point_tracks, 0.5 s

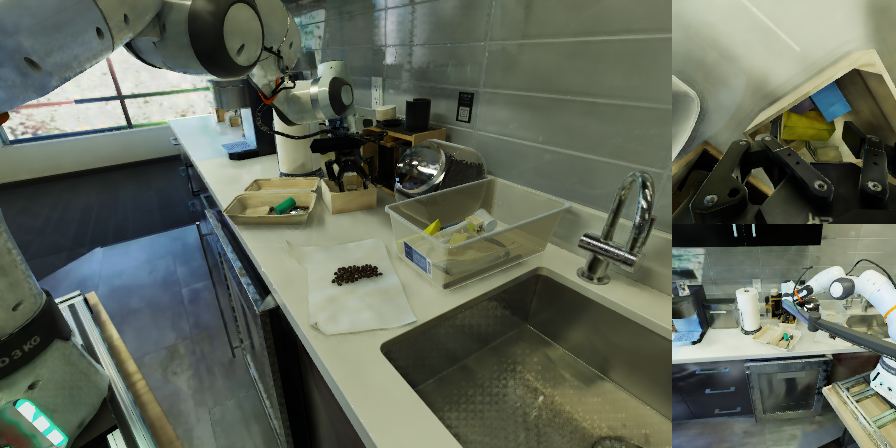R 53 -92 987, 18 90 39, -90 0 43, 71. Camera 418, -5 -89 -46
0: (347.3, 151.2, 0.941)
1: (369.3, 191.5, 0.968)
2: (340.0, 192.7, 1.007)

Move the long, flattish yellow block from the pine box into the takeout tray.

0: (348.1, 155.8, 0.951)
1: (370.2, 195.3, 0.977)
2: (341.4, 196.7, 1.017)
